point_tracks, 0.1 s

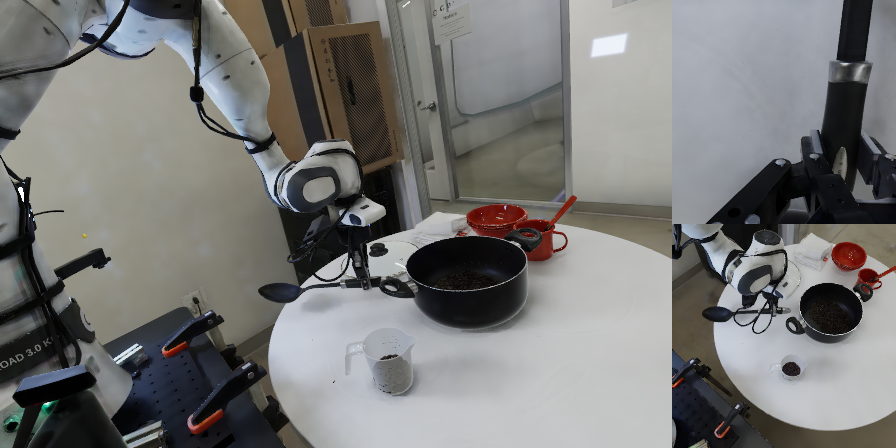R 73 140 806, 24 92 31, 10 -34 93, 28. Camera 474, -24 -92 -32
0: (355.6, 237.2, 0.769)
1: (366.5, 288.0, 0.784)
2: (366.9, 277.7, 0.829)

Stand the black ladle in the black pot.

0: (354.4, 229.3, 0.761)
1: (366.2, 277.6, 0.789)
2: (366.5, 273.4, 0.807)
